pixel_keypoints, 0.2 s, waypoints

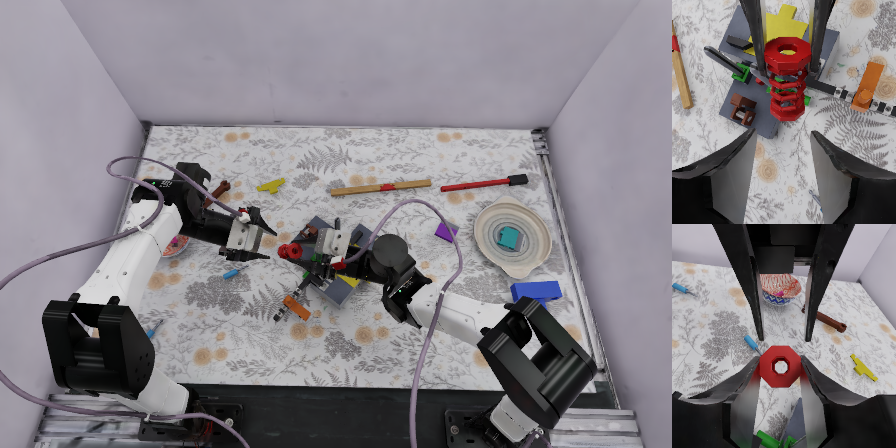R -79 52 769, -97 -21 9, 22 -95 20, 30. L -134 41 796, 86 28 42, -22 96 -19, 44. Camera 909, 0 -46 -89

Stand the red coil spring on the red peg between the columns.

R519563489457549497459534489 L369506488424557488433506493
